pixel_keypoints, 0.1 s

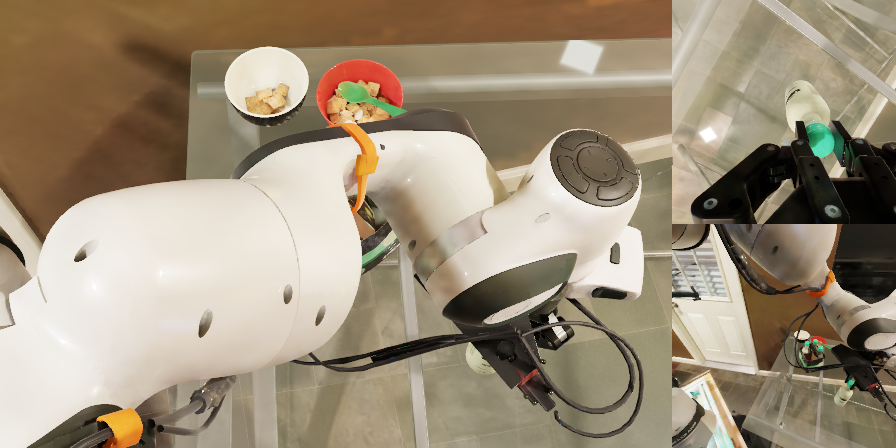R 182 102 960, -3 43 90, -61 -72 33, 25. Camera 1076, 0 -42 -91

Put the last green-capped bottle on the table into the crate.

R689576502673647507662627498
